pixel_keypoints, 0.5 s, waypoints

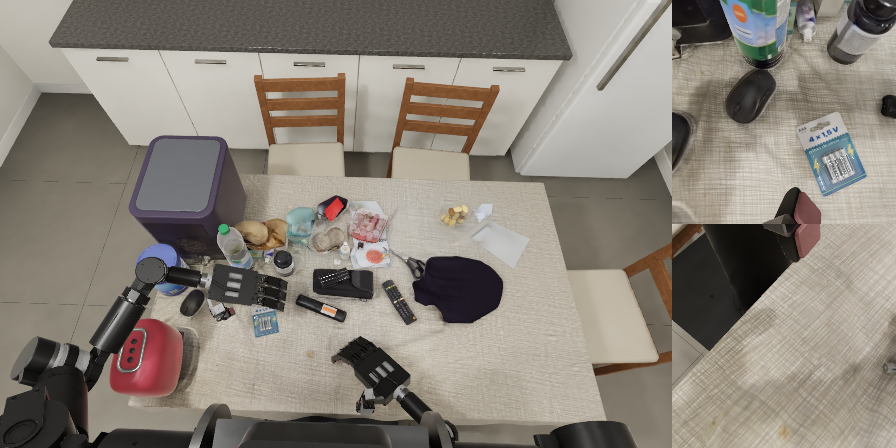R 74 527 1198, -89 38 23, 12 -30 95, 113, tips -36 86 166, 54 205 223, 50 232 198, 53 252 166. L -309 268 1261, 22 94 26, -61 34 -71, 115, tips -32 -93 163, 50 -213 208, 42 -241 185, 42 -259 153. Camera 1371, 0 -47 -88

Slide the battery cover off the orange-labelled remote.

R562740489525780492527737486t501501499i500500500m500500500r500500500 L396572500391635503421609497t500500500i500500500r499500500
